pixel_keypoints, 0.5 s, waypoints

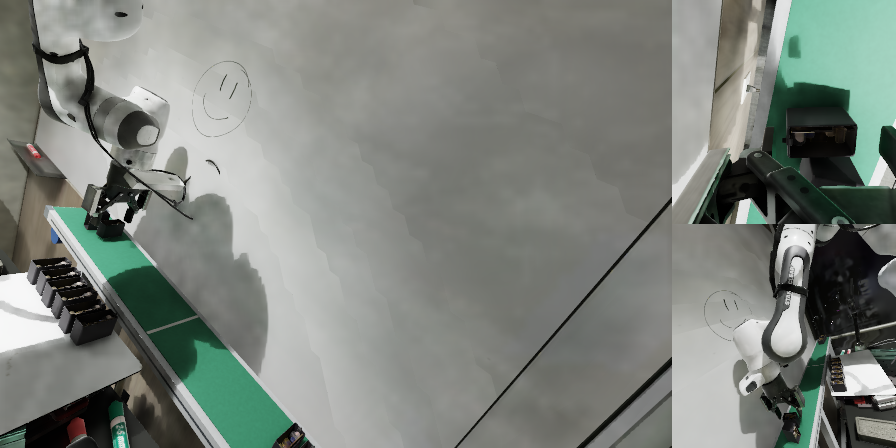R -584 -5 705, -46 86 21, -27 10 -96, 77. Camera 511, 45 -86 -23

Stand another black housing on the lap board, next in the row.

R289444507293501502259507518
